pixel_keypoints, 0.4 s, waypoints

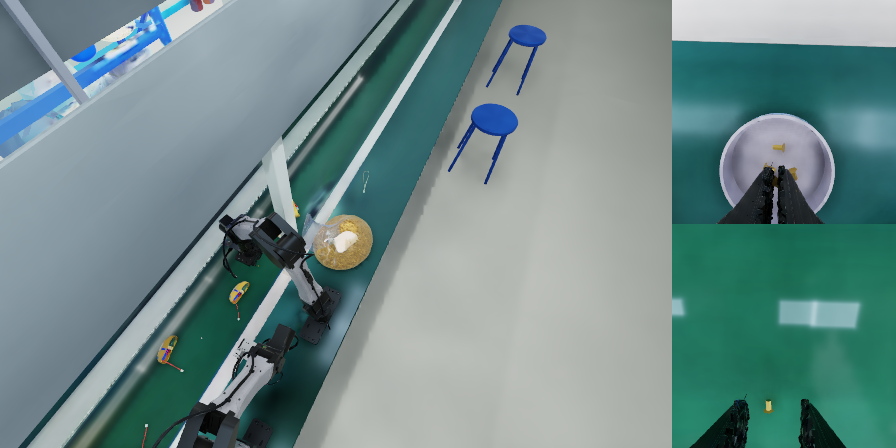R -310 142 1250, -1 53 85, 44 -76 48, 26. L -235 444 1040, -35 37 86, 43 -75 50, 5. Camera 1147, 0 -54 -84

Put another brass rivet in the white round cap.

R415538509418570506426551510 L432707510428704506426711511
